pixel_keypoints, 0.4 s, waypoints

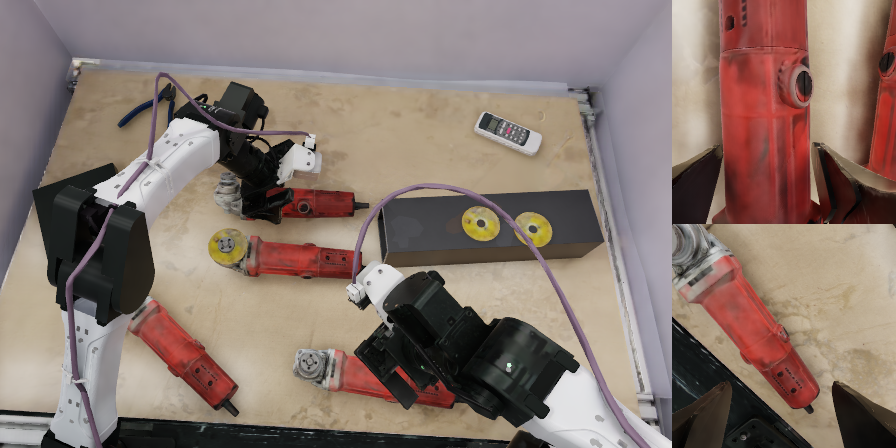R 99 180 656, -33 11 94, 68 -66 31, 73. L -109 -43 879, 56 41 72, 0 87 -50, 70. Camera 822, 2 -41 -91

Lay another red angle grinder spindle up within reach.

R619715500548733499592654501 L396420502441497503444440501
